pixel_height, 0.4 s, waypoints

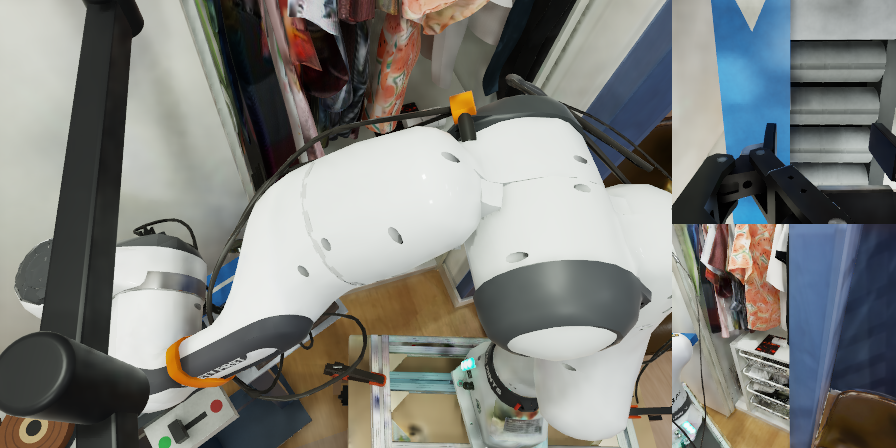R -288 757 168, -1 100 2, 58 2 -81, 68. Camera 968, 0 89 45, 100 0 0

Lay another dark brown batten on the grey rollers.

R256290218498498499499
